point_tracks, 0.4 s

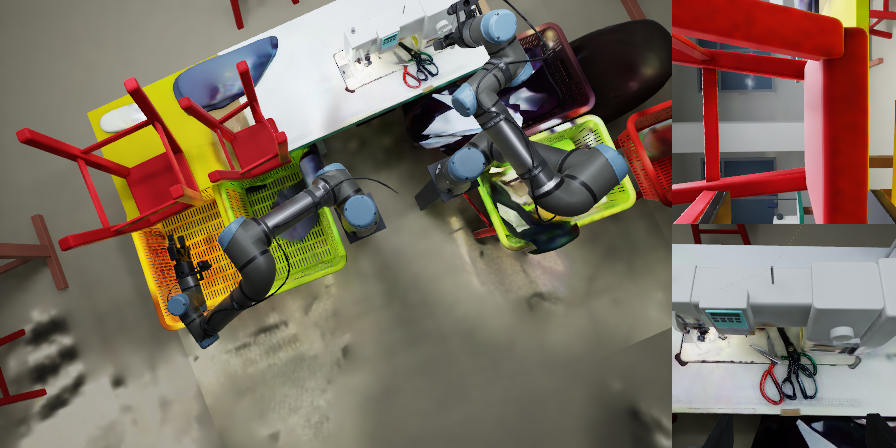R 354 -583 1290, -15 -35 92, 91 -42 -2, 87. L -635 43 1628, -31 -95 9, 5 8 100, 88. Camera 2401, -5 -8 -100
0: (466.3, 34.3, 1.179)
1: (433.8, 44.6, 1.291)
2: (465.1, 29.7, 1.289)
10: (183.1, 264.1, 1.617)
11: (180.6, 235.7, 1.682)
12: (168.6, 234.1, 1.575)

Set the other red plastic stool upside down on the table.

done
